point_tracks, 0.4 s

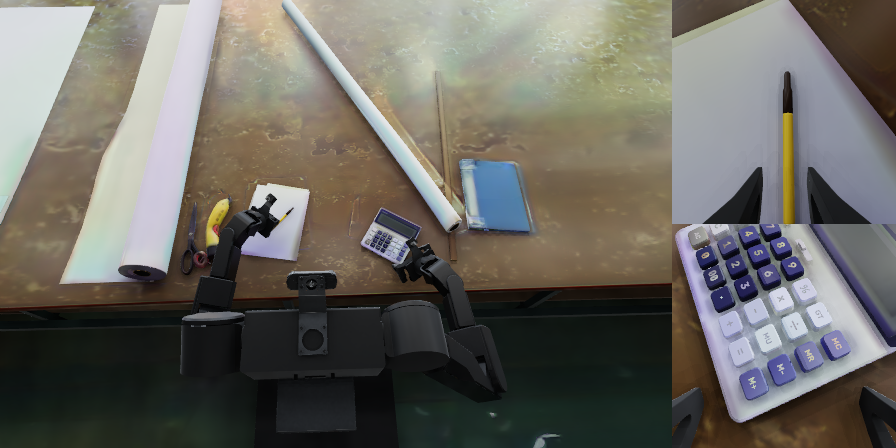R 239 121 1295, -41 -15 90, 81 -51 28, 98. L -219 -15 1333, 40 -9 91, 78 56 -29, 28. Camera 1213, 1 -48 -88
0: (427.5, 268.2, 1.187)
1: (392.4, 268.6, 1.278)
2: (418.5, 250.1, 1.311)
10: (253.8, 222.7, 1.223)
11: (279.1, 223.6, 1.326)
12: (269.1, 216.1, 1.339)

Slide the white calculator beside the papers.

0: (421.7, 258.9, 1.202)
1: (386.7, 261.1, 1.291)
2: (412.1, 241.6, 1.327)
10: (240.1, 226.8, 1.181)
11: (267.8, 227.0, 1.283)
12: (257.3, 218.9, 1.297)
